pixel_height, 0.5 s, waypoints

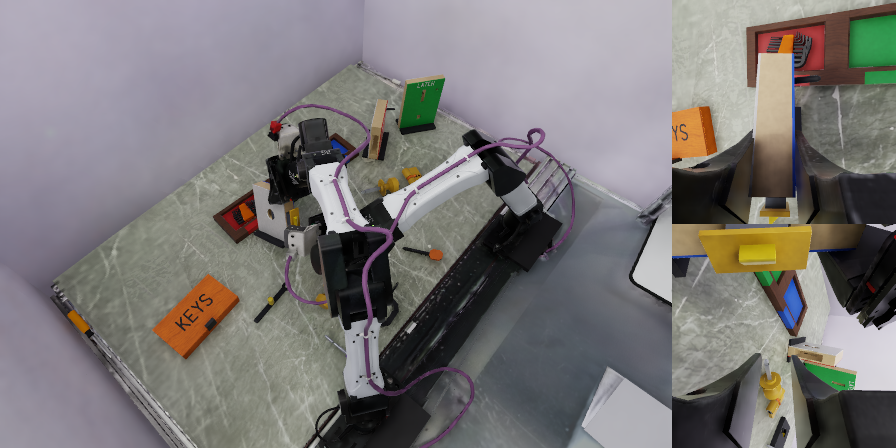R -13 803 543, -54 41 74, -1 -88 48, 27. L -130 780 580, -66 66 36, 69 34 64, 30. Camera 939, 0 84 54, 100 0 0

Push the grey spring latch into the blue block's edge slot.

R328214139500500500499 L276193171503503497470
